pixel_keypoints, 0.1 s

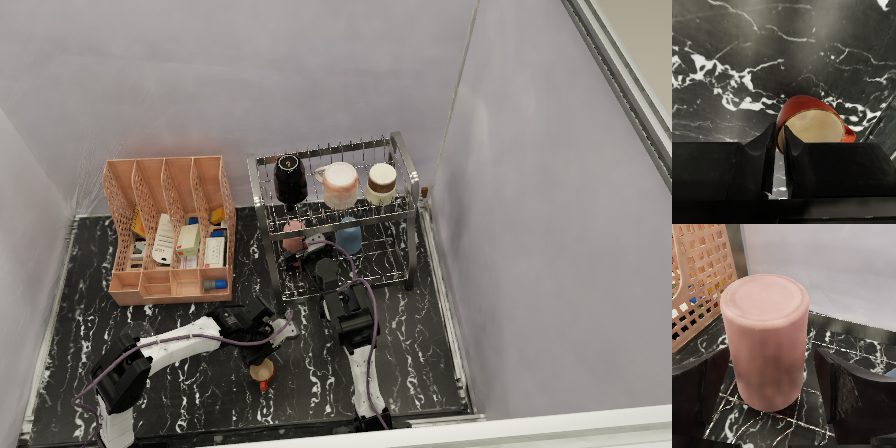R -105 53 1544, -48 -74 47, 88 -40 26, 89. L -199 354 1410, 36 47 80, 37 72 -59, 5. Camera 1419, 0 -57 -82

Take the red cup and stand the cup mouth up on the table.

R480573505443536506477513506 L404681504428704506426696502
